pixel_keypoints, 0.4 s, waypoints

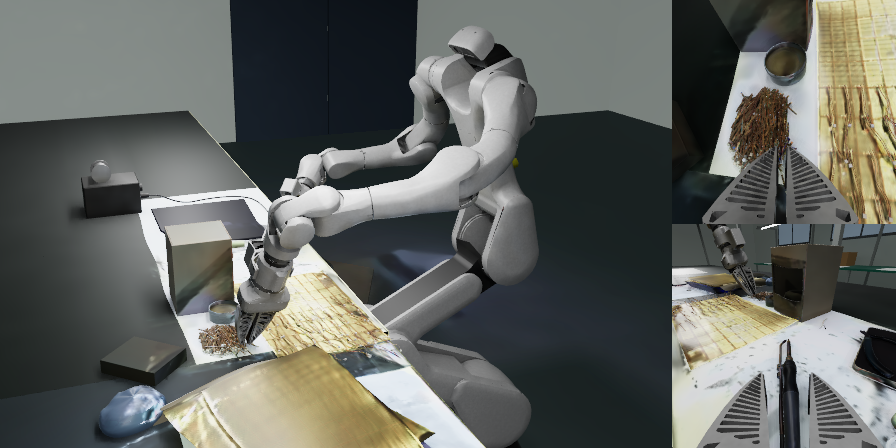R -169 77 2120, -30 71 -63, -94 -11 32, 58. L -191 241 1654, -32 74 60, 88 0 47, 10. Camera 816, 0 -94 -34

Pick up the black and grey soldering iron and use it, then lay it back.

R452496500440543504434541496 L425612501415668500406670503
